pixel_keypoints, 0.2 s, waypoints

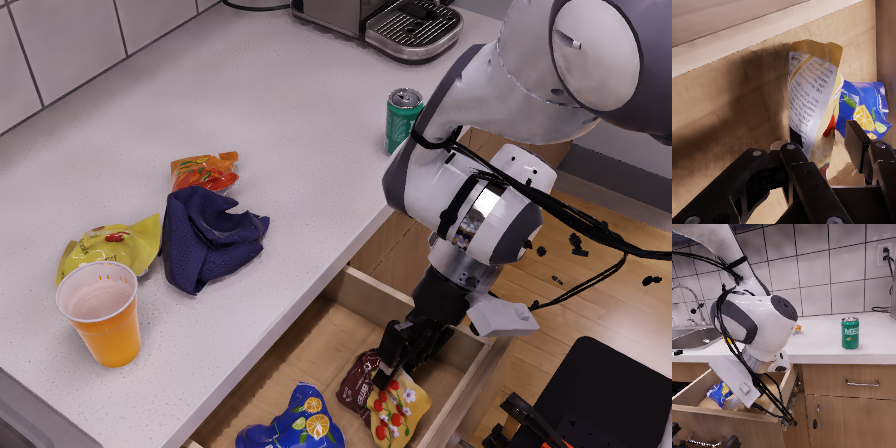R 73 206 961, -48 84 27, -60 -9 -80, 37. Camera 949, 0 -71 -71

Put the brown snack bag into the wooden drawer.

R598634504561740499541744502
